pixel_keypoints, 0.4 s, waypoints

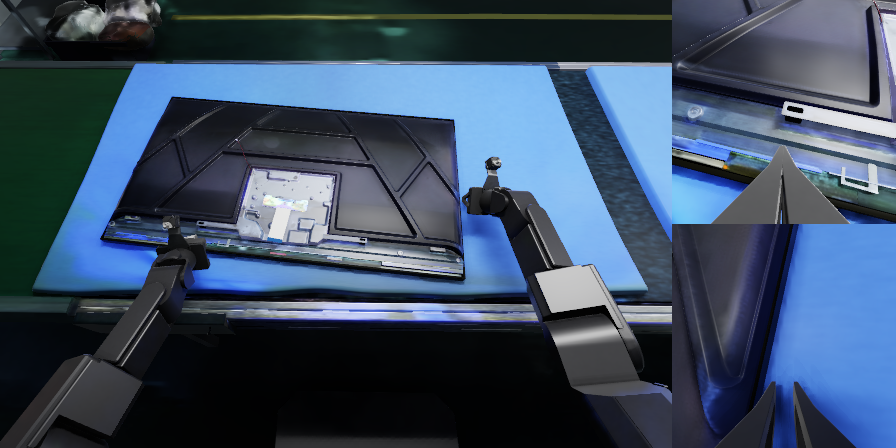R 354 -65 902, -21 -12 97, 98 2 22, 13. L -344 38 821, -7 -44 90, 100 -9 4, 0. Camera 806, 0 -48 -88

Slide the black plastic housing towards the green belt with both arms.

R654466500618461499632463501 L343566510364525509356526509
